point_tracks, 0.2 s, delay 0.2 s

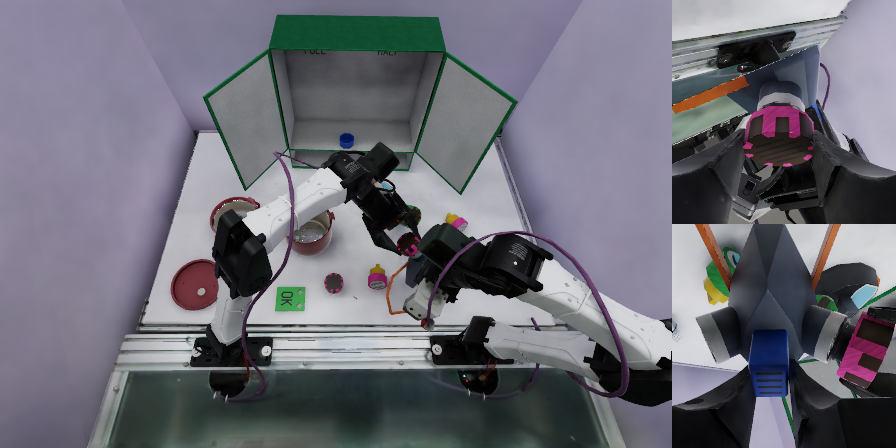R 229 79 695, -13 15 98, -81 -59 -1, 24. L 162 40 707, 64 57 52, 75 -62 -24, 52. Camera 850, 0 -49 -87
0: (466.5, 256.5, 0.578)
1: (445.4, 264.9, 0.696)
2: (429.8, 253.5, 0.695)
10: (377.1, 210.6, 0.645)
11: (419.4, 231.9, 0.699)
12: (394.3, 250.7, 0.716)

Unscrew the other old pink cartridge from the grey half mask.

0: (467.6, 257.5, 0.578)
1: (442.8, 263.2, 0.695)
2: (435.6, 258.1, 0.695)
10: (375.9, 209.5, 0.635)
11: (411.5, 235.9, 0.695)
12: (400.5, 244.1, 0.703)
